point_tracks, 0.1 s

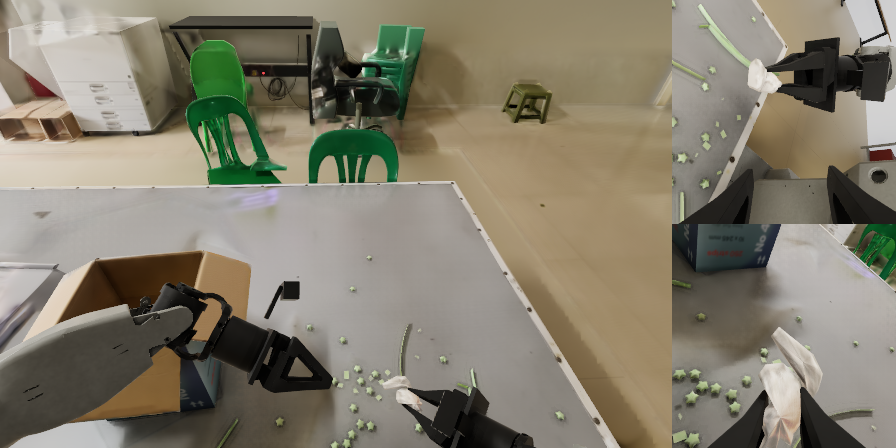R 117 268 504, -69 -10 72, 50 -78 38, 19. L -23 211 455, 89 45 12, 26 -27 -93, 45. Base. Camera 693, 1 -78 -63
0: (494.5, 446.7, 0.418)
1: (407.3, 413.8, 0.496)
2: (418.1, 388.4, 0.511)
10: (238.2, 342.8, 0.441)
11: (324.3, 382.4, 0.424)
12: (314.3, 374.8, 0.485)
base: (0.000, 0.000, 0.000)

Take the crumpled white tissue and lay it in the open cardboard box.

0: (485.5, 447.0, 0.412)
1: (397.7, 413.7, 0.487)
2: (406.9, 390.1, 0.500)
10: (240.5, 337.1, 0.441)
11: (326.7, 376.2, 0.426)
12: (316.2, 368.2, 0.487)
